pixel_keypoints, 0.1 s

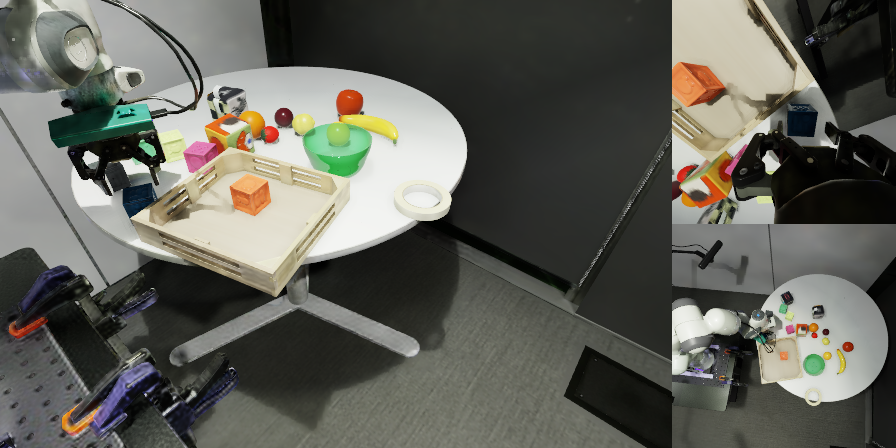R -378 -69 718, 2 75 66, -91 28 -30, 77. Camera 483, -1 -76 -65

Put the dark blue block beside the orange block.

R279368522332443520275463519
